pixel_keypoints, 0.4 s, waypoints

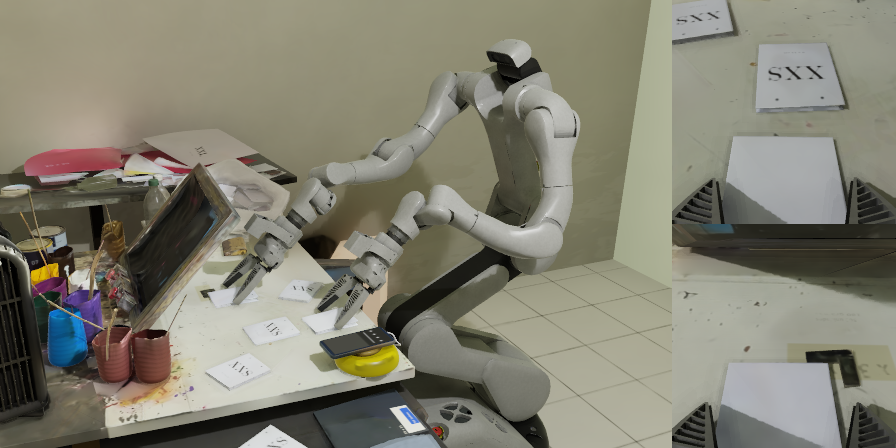R -272 177 1832, -66 75 0, -37 -32 87, 99. L -13 222 1702, -64 77 -4, -42 -31 85, 91. Base. Camera 812, 0 -94 -34

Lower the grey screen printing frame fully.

R428548500403614497392586501 L526579500485620502505652497 B500500500
